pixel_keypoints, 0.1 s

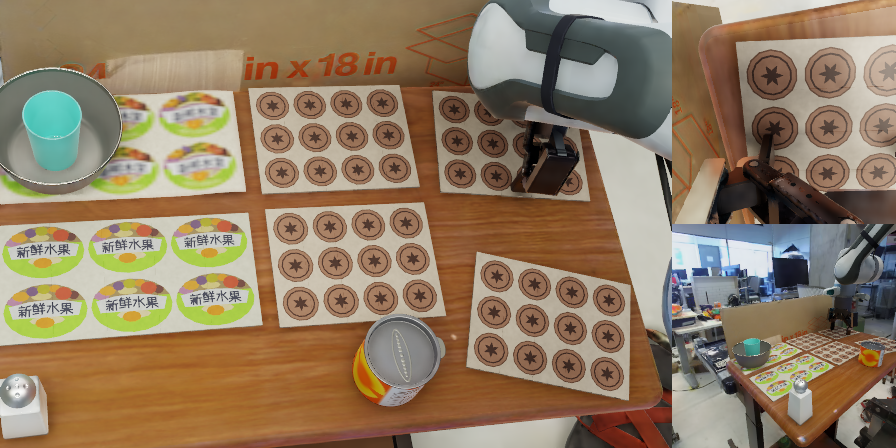R 180 -74 1050, -19 43 88, 2 90 -44, 88. Camera 861, 19 -43 -88

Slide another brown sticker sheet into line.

R720299513671332511682462513
